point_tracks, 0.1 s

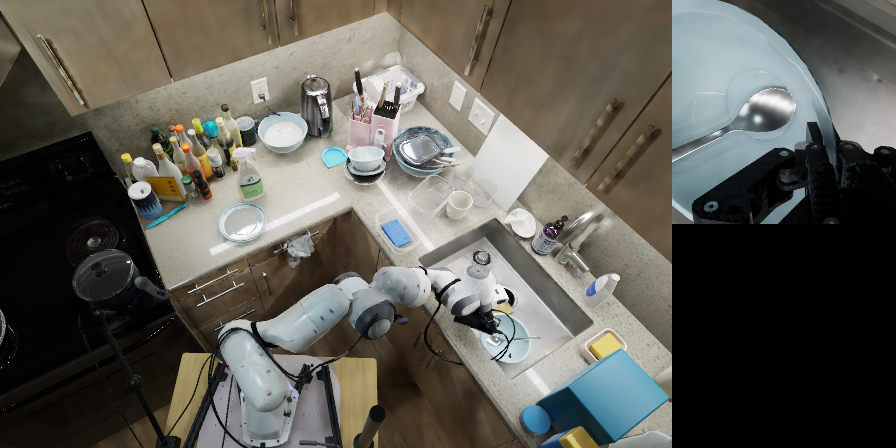R 546 388 1599, 27 69 67, -80 -22 56, 7. Camera 1604, 1 -55 -83
0: (481.4, 310.3, 1.519)
1: (486.5, 329.7, 1.591)
2: (479.4, 327.2, 1.606)

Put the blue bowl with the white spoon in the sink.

0: (482.5, 311.8, 1.520)
1: (485.6, 330.0, 1.598)
2: (480.3, 327.9, 1.608)
